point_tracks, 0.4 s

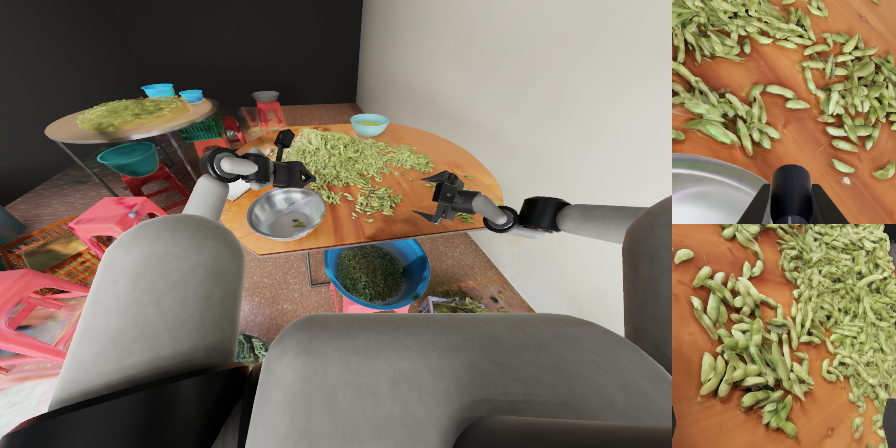R 245 -80 541, -66 -23 71, 22 -97 -11, 89. L -81 -137 560, 59 -10 80, 80 13 -58, 16. Base. Camera 468, 0 -70 -72
0: (469.6, 202.5, 0.456)
1: (415.9, 214.6, 0.548)
2: (426.2, 177.4, 0.535)
10: (274.5, 173.3, 0.464)
11: (313.4, 177.9, 0.550)
12: (304.6, 178.1, 0.571)
base: (0.000, 0.000, 0.000)

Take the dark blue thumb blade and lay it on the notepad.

0: (469.5, 202.6, 0.456)
1: (415.8, 214.7, 0.547)
2: (426.1, 177.2, 0.535)
10: (259.9, 172.0, 0.469)
11: (296.7, 175.1, 0.565)
12: (288.8, 175.4, 0.580)
